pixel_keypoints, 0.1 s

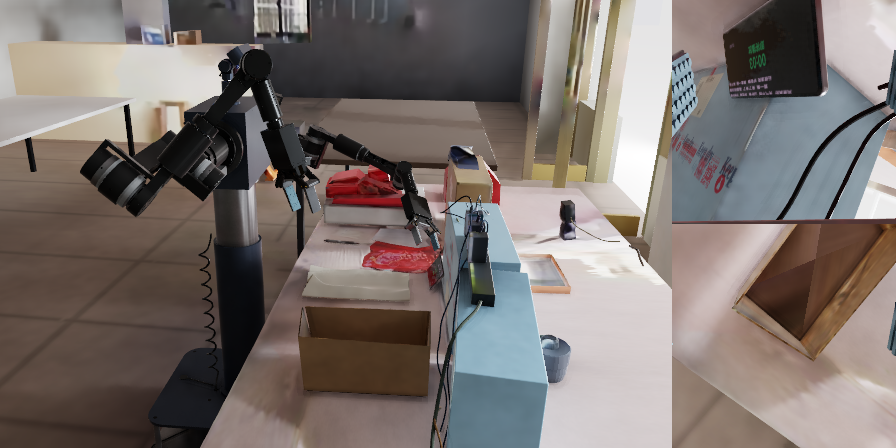R -69 -31 1433, 32 91 27, 54 6 -84, 84. L 309 74 2059, 17 81 -57, 78 24 58, 77. Camera 852, 0 -94 -34

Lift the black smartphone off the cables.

R453409500 L584496498599540491587535502
